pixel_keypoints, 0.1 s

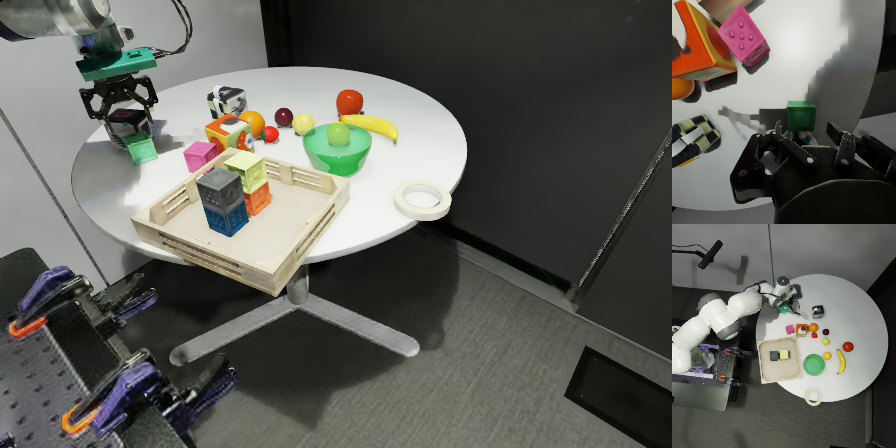R -470 -224 884, 2 75 66, -81 40 -44, 82. Camera 483, -1 -76 -65

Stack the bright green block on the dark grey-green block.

R281290514324356514276376511
